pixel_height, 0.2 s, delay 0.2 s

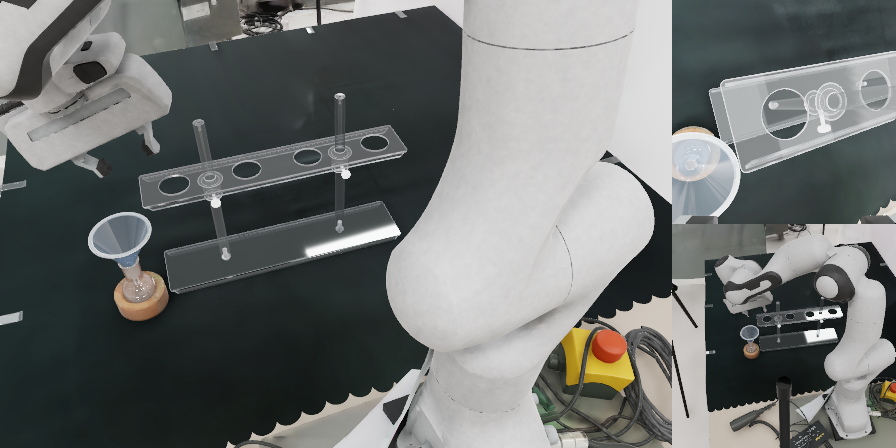R -275 448 577, 40 92 2, 91 -40 10, 61. Camera 730, 0 70 71, 100 0 0

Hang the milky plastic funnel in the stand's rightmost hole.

R080203212502507488483
